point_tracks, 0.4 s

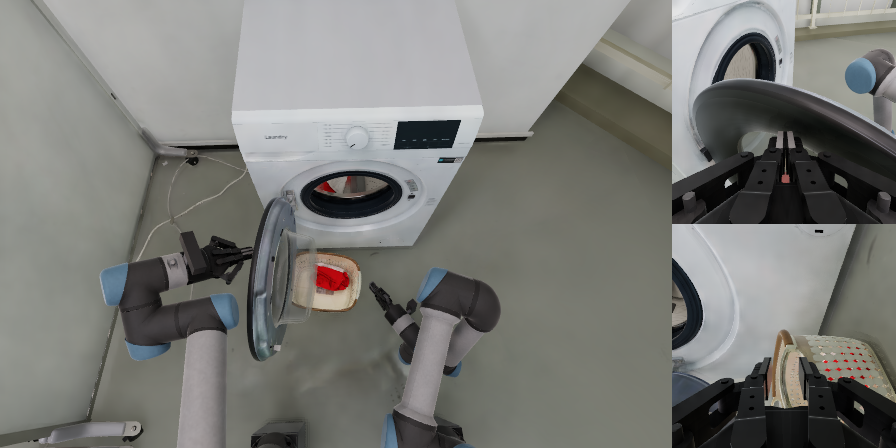R 147 248 1310, -57 -66 49, 11 53 84, 25. L -220 73 841, 76 -17 62, 47 80 -36, 1. Camera 1468, 0 -41 -91
0: (393.9, 312.5, 1.252)
1: (373.7, 285.8, 1.291)
2: (373.9, 290.1, 1.329)
10: (198.9, 265.0, 0.766)
11: (249.5, 256.8, 0.837)
12: (246.3, 249.7, 0.844)

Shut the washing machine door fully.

0: (393.9, 312.5, 1.252)
1: (373.7, 285.8, 1.291)
2: (373.8, 290.1, 1.329)
10: (212.6, 269.5, 0.761)
11: (261.4, 258.4, 0.835)
12: (257.7, 251.8, 0.842)
